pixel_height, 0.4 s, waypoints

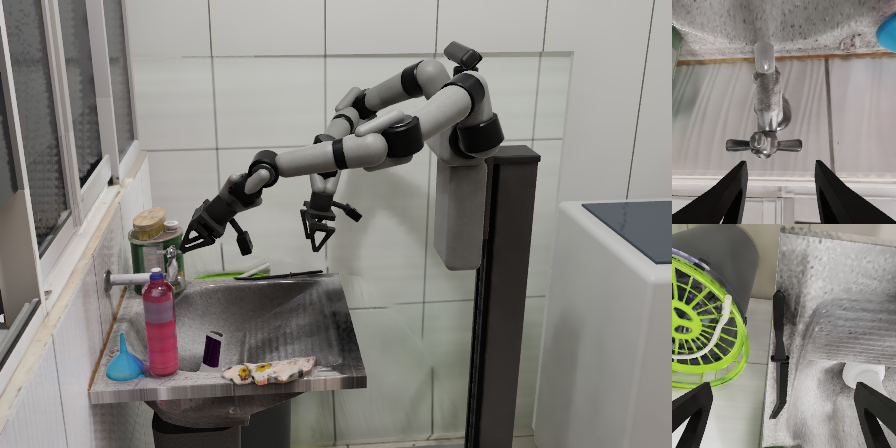R -60 709 1811, -20 98 -4, 22 0 -97, 89. L -322 598 1513, -72 69 -1, 2 2 -100, 42. Camera 804, 0 34 94, 100 0 0

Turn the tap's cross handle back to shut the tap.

R313241096500500500501 L193238219499495496507
